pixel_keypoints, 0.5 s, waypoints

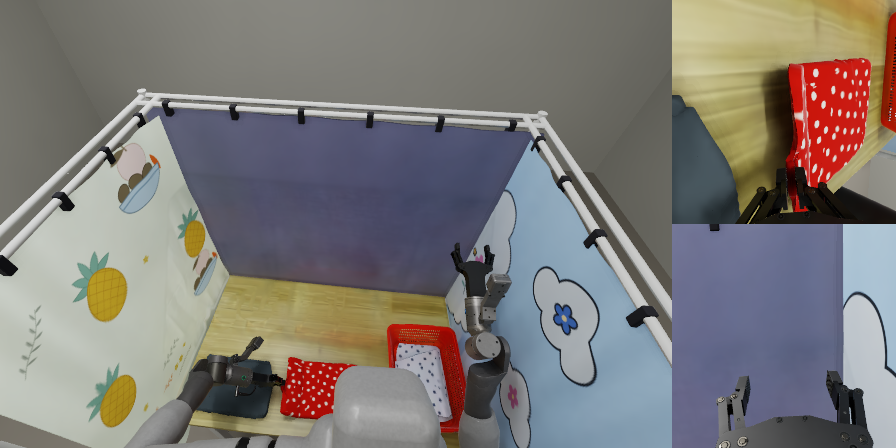R 373 66 902, 8 -90 42, 100 7 -4, 72. L -192 558 1156, 69 42 59, 72 -44 -53, 9. Camera 1283, 2 -68 -73

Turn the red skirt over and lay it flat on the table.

R639600500 L417729500447735503444737498
